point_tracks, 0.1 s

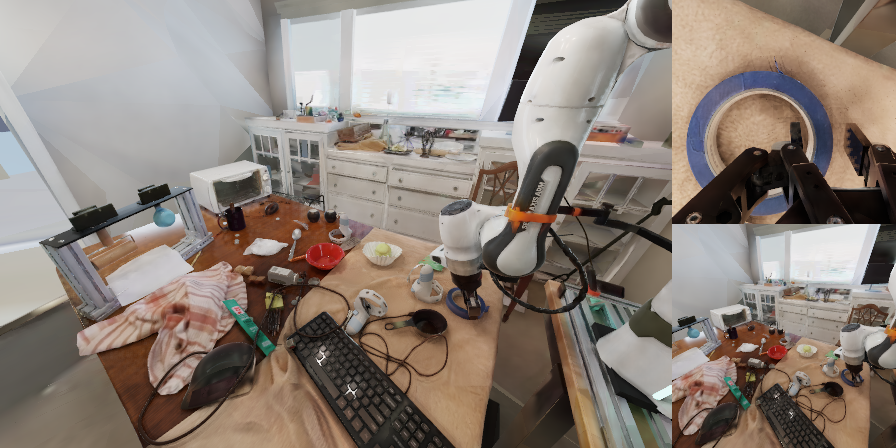R 396 253 690, 34 85 40, -22 48 -85, 37. Camera 599, 0 -86 -50
0: (466.6, 279.5, 0.642)
1: (468.8, 303.1, 0.714)
2: (474.0, 318.6, 0.665)

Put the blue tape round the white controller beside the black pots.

0: (465.0, 281.9, 0.647)
1: (467.5, 304.6, 0.720)
2: (472.6, 320.4, 0.672)
